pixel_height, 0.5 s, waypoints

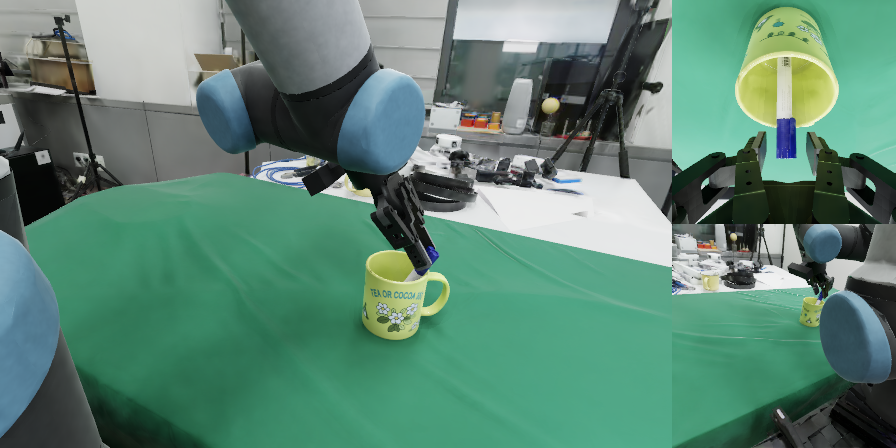R 120 222 413, 53 83 -19, 34 0 94, 36. Camera 352, 2 42 91, 100 -4 0

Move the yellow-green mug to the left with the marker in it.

R415230155506500515501
